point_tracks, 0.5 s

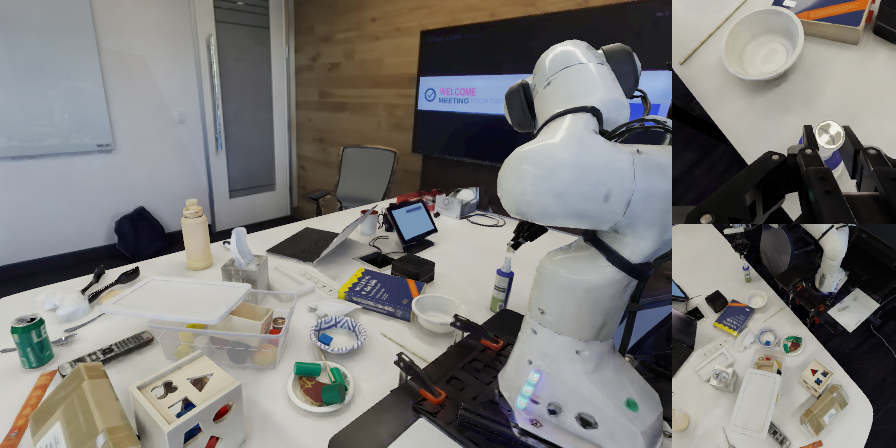R 535 62 1100, -67 73 12, 5 -11 99, 23. Camera 635, 3 -94 -33
0: (543.2, 215.5, 1.086)
1: (516.9, 246.0, 1.079)
2: (510.8, 243.5, 1.121)

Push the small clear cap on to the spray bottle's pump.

0: (540.9, 218.5, 1.082)
1: (512.6, 248.5, 1.090)
2: (509.9, 247.2, 1.110)
